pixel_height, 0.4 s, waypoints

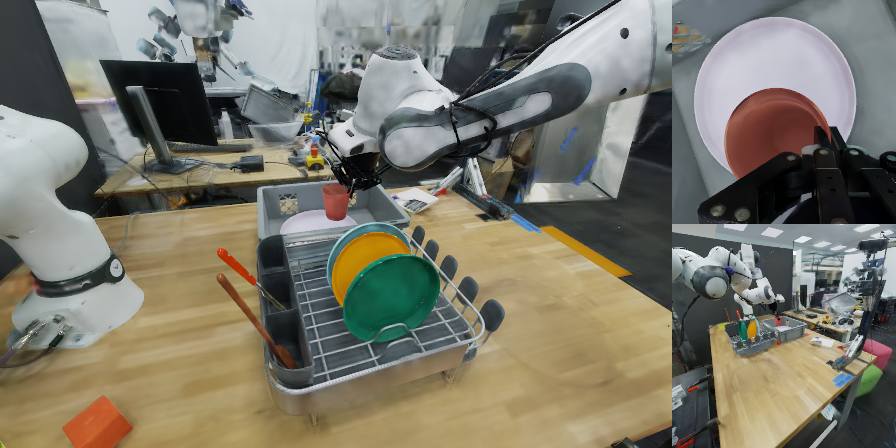R 42 317 642, -17 92 36, 97 22 -12, 5. Camera 496, 1 54 84, 100 -2 0

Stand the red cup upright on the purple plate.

R351198157501499499495
